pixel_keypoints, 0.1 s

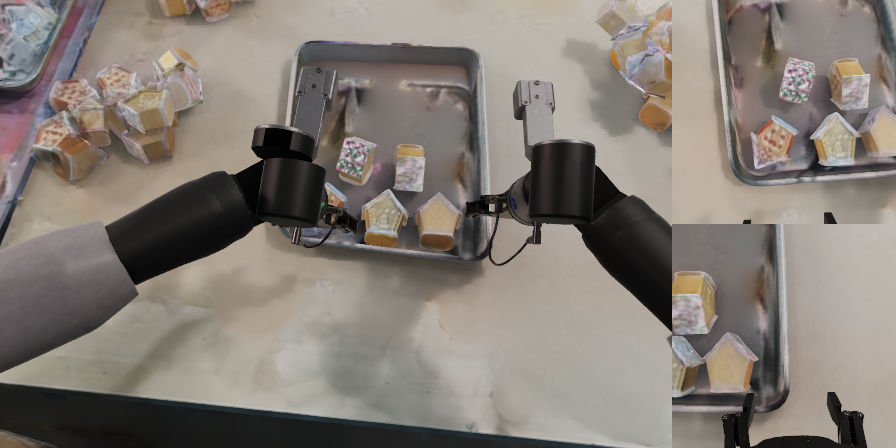R 233 -14 870, 4 12 99, 99 11 -6, 69. L -26 -1 845, 9 18 98, 99 12 -11, 70. Camera 874, 0 -49 -87

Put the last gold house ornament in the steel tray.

done
